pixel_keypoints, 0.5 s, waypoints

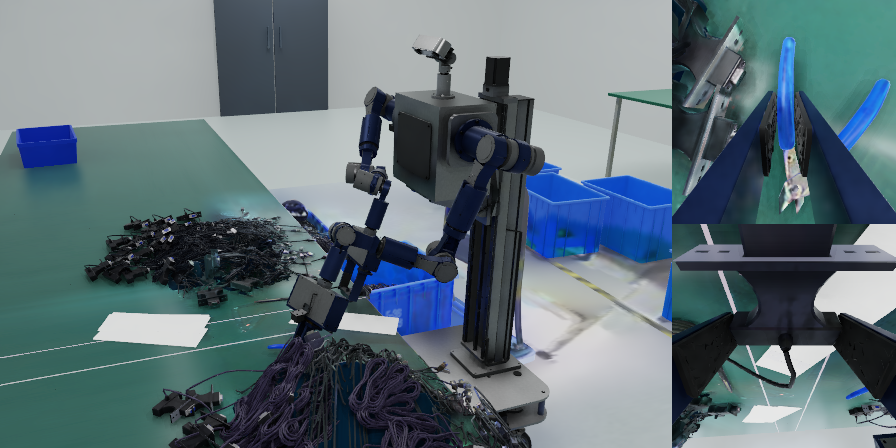R 35 187 1822, -33 93 16, 33 27 -91, 74. L -97 307 1557, -39 92 1, -61 -27 74, 13. Camera 857, 0 -94 -34

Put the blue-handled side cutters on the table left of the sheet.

R527543500505593494516609505 L479623500458689497463693503
